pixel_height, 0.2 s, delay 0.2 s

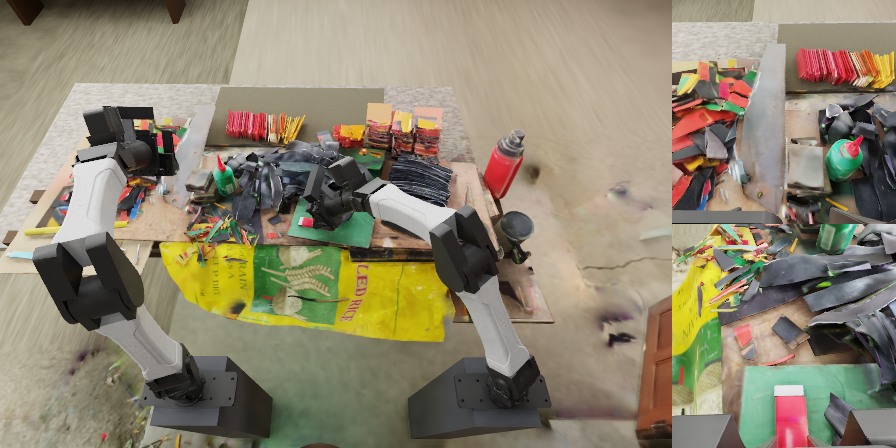R -42 858 533, -74 66 13, 19 2 98, 22. L -419 697 591, 2 65 76, 100 0 -2, 74. Camera 879, 1 85 53, 100 -1 0

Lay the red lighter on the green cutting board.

R318223022500500500519 L161168182500500500501
